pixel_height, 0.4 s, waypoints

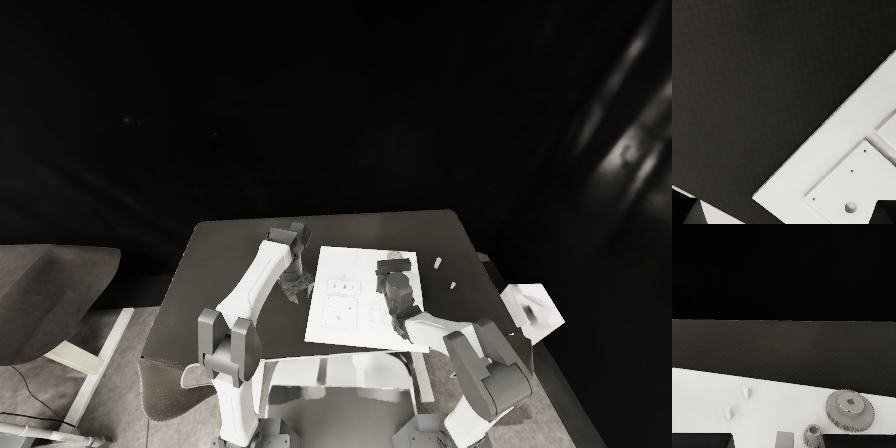R 141 765 509, -9 23 97, 100 1 9, 10. L -115 724 396, -7 99 10, 81 -1 59, 32. Camera 865, -1 72 70, 100 2 0

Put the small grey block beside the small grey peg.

R367283098496486498490 L302298145499500500499
